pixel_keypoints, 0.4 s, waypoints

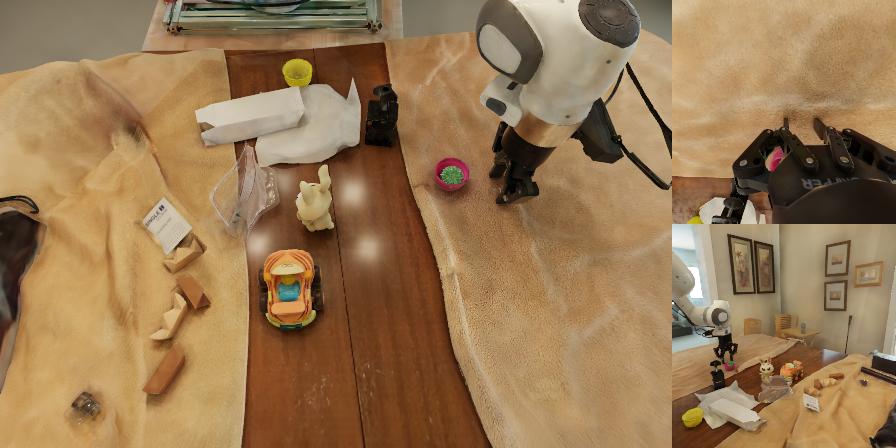R 282 -66 771, -1 44 90, 7 90 -44, 49. Camera 685, -1 -45 -89

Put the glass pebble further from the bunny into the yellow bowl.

R685388517655424513663472517
